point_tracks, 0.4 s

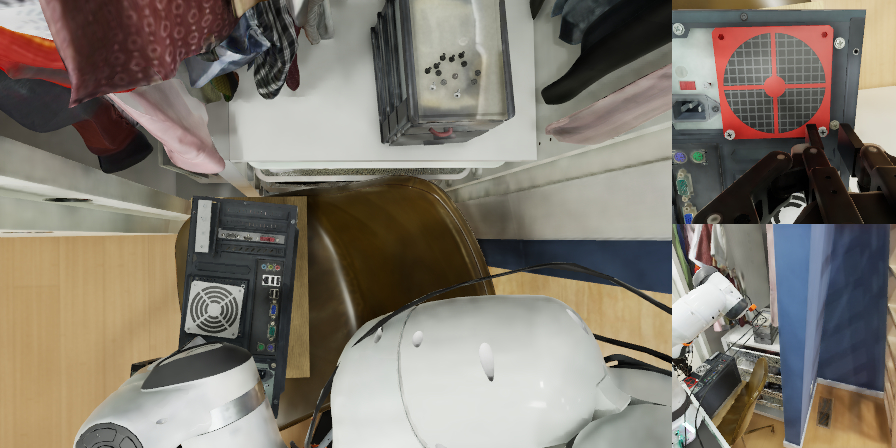R -228 217 784, -8 2 100, -99 -10 -8, 21. Camera 731, 8 -2 -100
0: (171.2, 385.9, 0.664)
1: (203.5, 363.8, 0.786)
2: (177.0, 361.8, 0.783)

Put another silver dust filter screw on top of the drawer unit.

0: (173.0, 383.3, 0.667)
1: (204.9, 361.7, 0.788)
2: (178.7, 359.7, 0.785)
